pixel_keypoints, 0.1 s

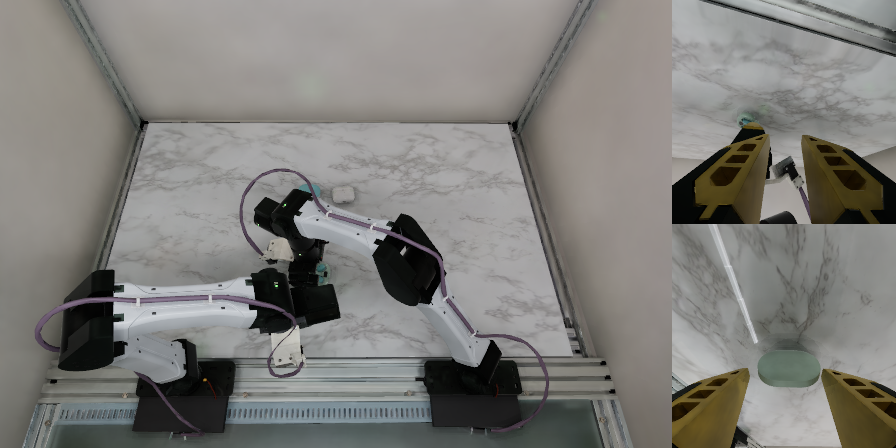R -55 109 992, 11 53 84, 12 -85 52, 75. L -107 184 868, -7 19 98, -98 18 -11, 31. Camera 956, 1 -50 -86

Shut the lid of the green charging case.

R468533510472594514478544508 L446634500
